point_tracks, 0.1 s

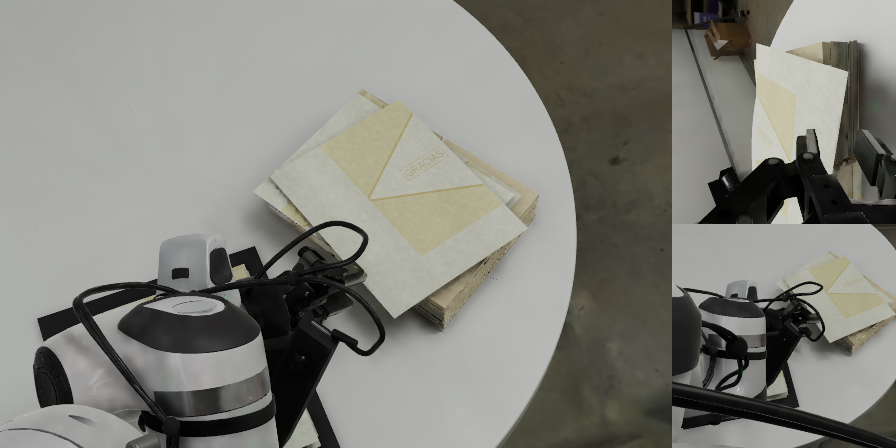R 10 61 1087, 66 -18 73, -38 76 54, 33. Camera 1032, 0 -55 -84
0: (257.8, 317.1, 1.000)
1: (356.6, 266.5, 1.073)
2: (335.7, 306.4, 1.101)

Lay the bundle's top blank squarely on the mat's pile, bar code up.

0: (266.0, 324.1, 0.988)
1: (364.0, 274.6, 1.064)
2: (341.4, 314.5, 1.091)
